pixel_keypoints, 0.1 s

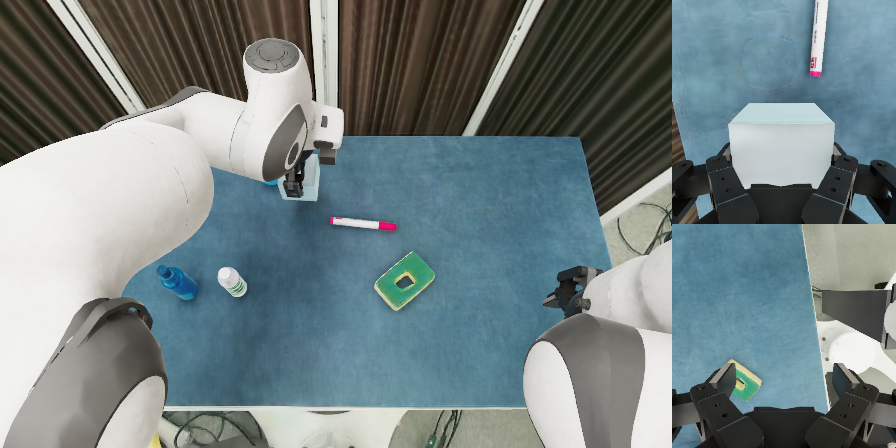R 277 147 560, -1 38 92, -19 91 -38, 85. L -71 -96 856, 3 36 93, -8 93 -36, 65. Camera 877, -2 -38 -93

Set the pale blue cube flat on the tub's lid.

L458374488463441496465410481
